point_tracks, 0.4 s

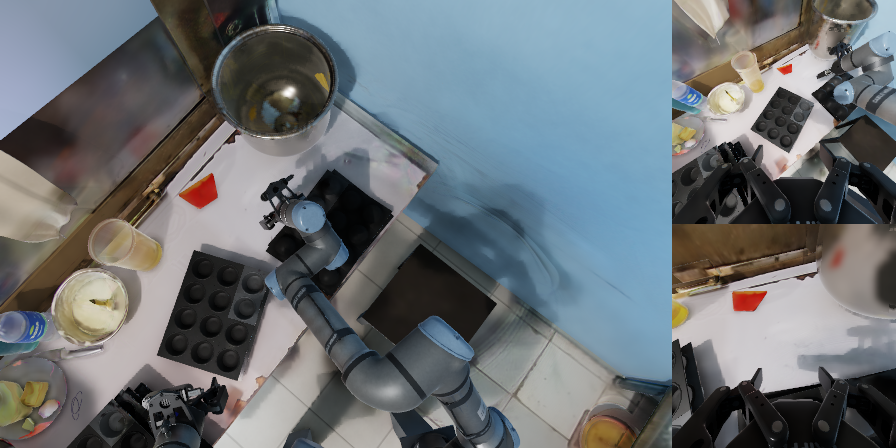R -180 -46 1435, -38 -9 92, 74 -63 24, 87. L -301 345 1005, -11 -25 96, 97 -23 5, 88. Camera 1478, 0 -22 -98
0: (288.1, 211.6, 1.324)
1: (263.2, 219.9, 1.422)
2: (290.3, 198.2, 1.447)
10: (183.7, 422.8, 0.890)
11: (219.6, 379.4, 1.008)
12: (169.8, 392.2, 1.002)

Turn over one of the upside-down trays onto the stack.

0: (301.6, 193.3, 1.348)
1: (279.0, 203.6, 1.451)
2: (302.6, 179.0, 1.468)
